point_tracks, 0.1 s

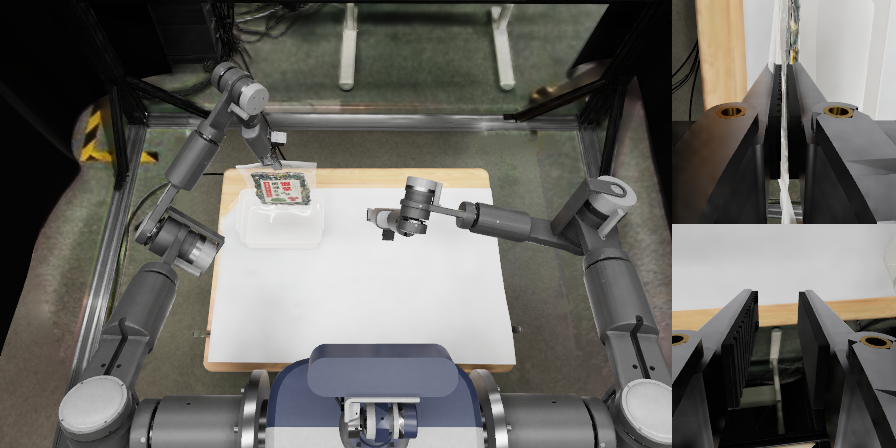R 113 -27 1313, -9 -10 99, -99 -4 -9, 21. L -146 -146 1283, 18 38 91, 0 92 -39, 2. Camera 1350, -1 -42 -91
0: (390.1, 217.2, 1.194)
1: (388.9, 213.6, 1.315)
2: (372.9, 212.9, 1.311)
10: (261.3, 138.3, 1.174)
11: (276.3, 168.3, 1.279)
12: (276.7, 160.3, 1.288)

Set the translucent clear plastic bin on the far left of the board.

0: (390.1, 217.2, 1.194)
1: (389.2, 213.6, 1.315)
2: (372.7, 212.9, 1.311)
10: (261.4, 138.2, 1.175)
11: (276.3, 167.7, 1.280)
12: (276.7, 160.6, 1.287)
